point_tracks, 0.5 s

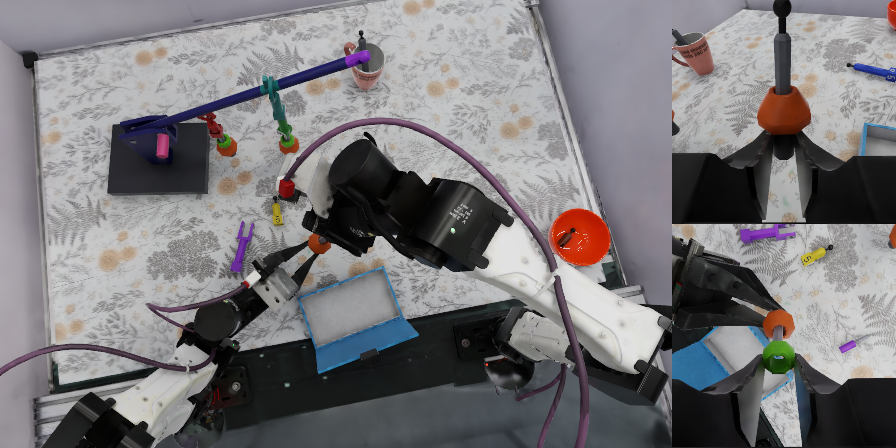R -7 6 646, -63 4 78, 30 -91 29, 24. L -38 40 749, 77 -64 8, 64 77 -1, 18. Camera 883, 0 -18 -98
0: (389.7, 225.3, 0.553)
1: (326.5, 241.9, 0.640)
2: (335.6, 214.8, 0.653)
10: (259.1, 292.3, 0.739)
11: (320.6, 255.6, 0.749)
12: (306.7, 238.7, 0.749)

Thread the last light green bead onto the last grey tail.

0: (389.1, 228.5, 0.560)
1: (331.1, 238.5, 0.652)
2: (335.2, 226.4, 0.658)
10: (259.1, 292.3, 0.739)
11: (317.4, 251.6, 0.749)
12: (310.0, 242.6, 0.749)
